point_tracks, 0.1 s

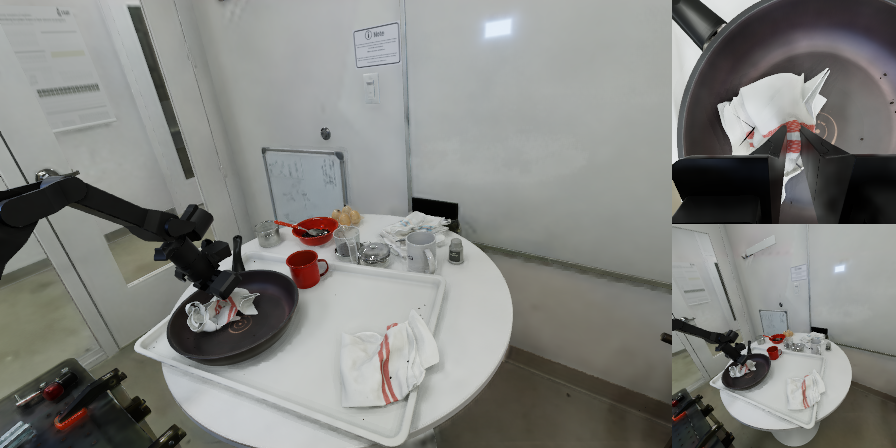R -279 172 820, 32 68 66, 81 15 -56, 7. Camera 554, -14 -89 -43
0: (193.7, 264.4, 0.741)
1: (219.7, 292.0, 0.828)
2: (226.6, 295.0, 0.812)

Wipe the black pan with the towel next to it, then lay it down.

0: (199.2, 268.1, 0.735)
1: (224.7, 298.1, 0.815)
2: (229.8, 300.3, 0.804)
